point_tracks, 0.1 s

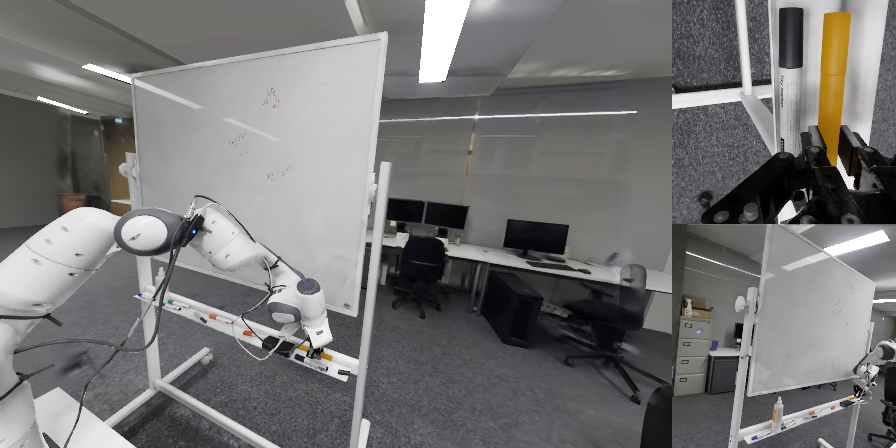R -60 482 800, 7 87 48, 37 -47 80, 18. Camera 669, 8 -98 -19
0: (316.4, 332.8, 0.742)
1: (317.8, 358.0, 0.785)
2: (322.2, 348.4, 0.815)

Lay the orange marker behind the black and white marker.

0: (317.6, 329.7, 0.740)
1: (319.6, 352.2, 0.791)
2: (321.9, 347.1, 0.807)
